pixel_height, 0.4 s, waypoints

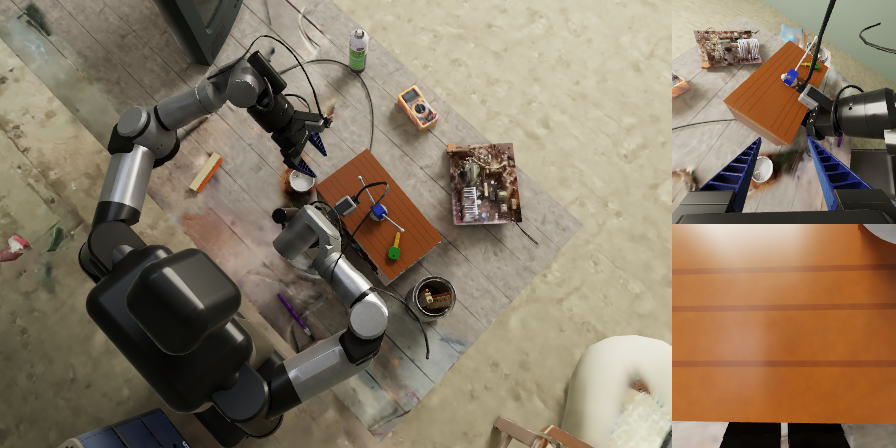R -5 1373 305, 33 90 29, 63 3 -78, 8. L -49 1201 429, 60 66 -45, -34 -29 -89, 70. Camera 1451, -1 97 22, 100 1 0

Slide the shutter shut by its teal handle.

R330218078500500500492 L319164250500500500499
